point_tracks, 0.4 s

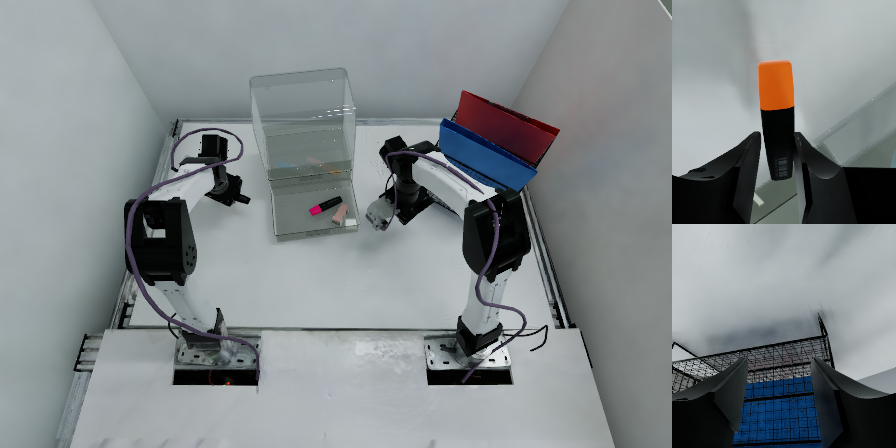R 212 -61 1004, 10 38 92, -62 -70 36, 50. L -294 -83 1049, -22 8 97, 39 -91 16, 24. Camera 965, 0 -48 -88
0: (418.6, 179.9, 0.894)
1: (423.2, 210.5, 0.991)
2: (405.2, 193.1, 1.017)
10: (229.9, 187.5, 0.932)
11: (235.8, 187.8, 1.053)
12: (229.1, 201.7, 1.046)

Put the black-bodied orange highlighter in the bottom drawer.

0: (418.6, 179.9, 0.894)
1: (423.2, 210.5, 0.991)
2: (405.2, 193.0, 1.017)
10: (247.8, 193.9, 0.887)
11: (249.9, 194.7, 1.006)
12: (245.5, 205.6, 1.001)
